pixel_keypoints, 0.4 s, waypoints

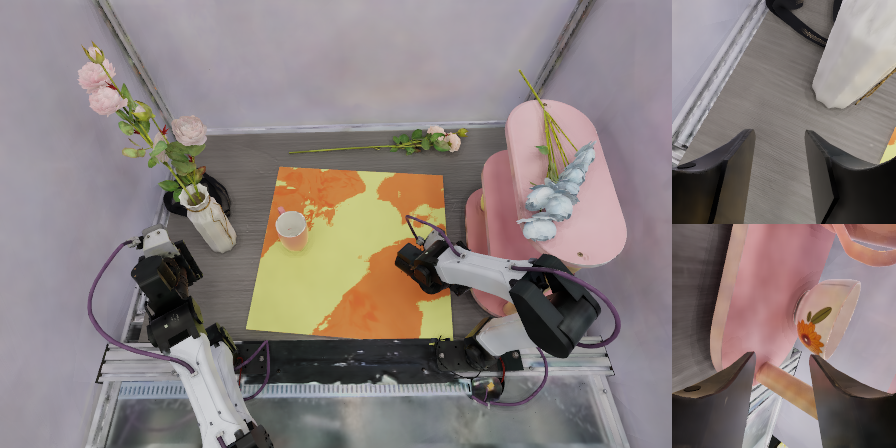R 357 126 914, 71 -14 69, 47 -63 -62, 46. L -370 90 861, -38 -49 78, 90 -38 19, 40. Camera 955, -3 -49 -87

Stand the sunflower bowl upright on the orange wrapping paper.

R643598506663593491680575493 L345606500357548501329566499
